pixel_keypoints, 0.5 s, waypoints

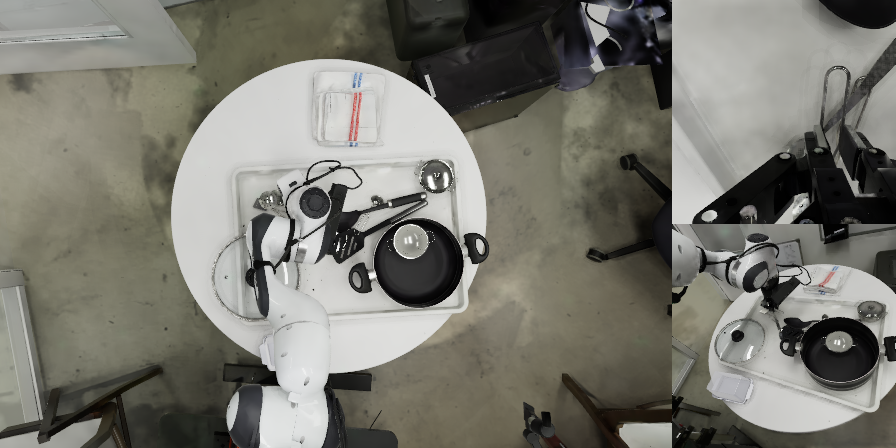R -117 -46 1470, -20 -1 98, -26 96 -4, 16. Camera 1526, 0 -4 -100

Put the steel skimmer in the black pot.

R520513438511506444510518444
